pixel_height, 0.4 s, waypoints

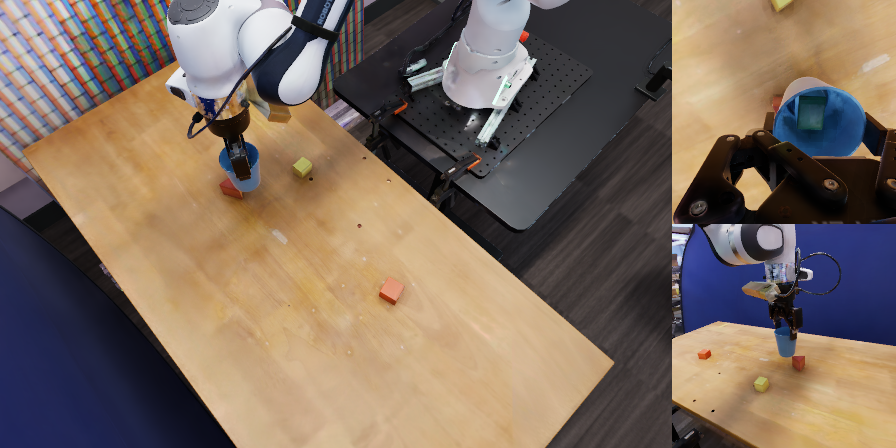R -193 728 507, -1 100 -1, 29 -1 -96, 78. Camera 861, -1 89 45, 100 1 0

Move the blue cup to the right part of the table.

R200119120501500498460
